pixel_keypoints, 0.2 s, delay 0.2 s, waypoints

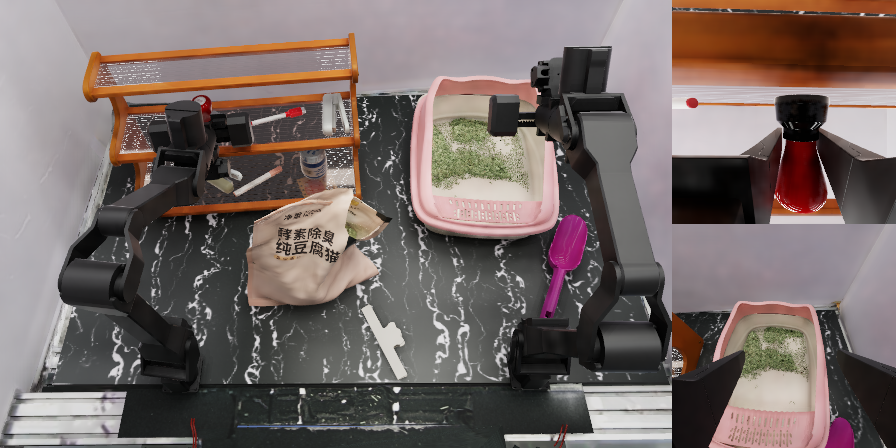R 332 -190 876, 4 -34 94, 100 0 -5, 86. L -255 -213 1041, -6 -62 78, -100 10 0, 27. Camera 951, -4 -53 -85

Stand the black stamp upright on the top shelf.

R725346500 L361383492360338492380334492
